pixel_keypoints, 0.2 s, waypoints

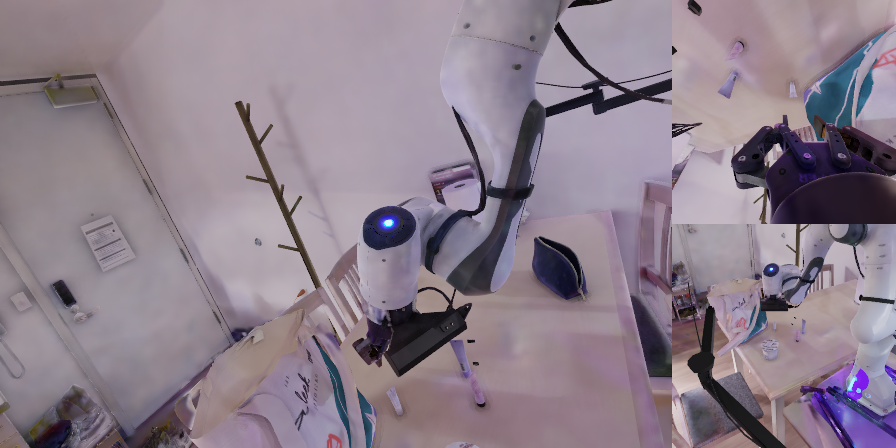R 102 253 669, 10 73 67, -84 42 -33, 48. Camera 624, -36 -90 -23

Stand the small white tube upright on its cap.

done
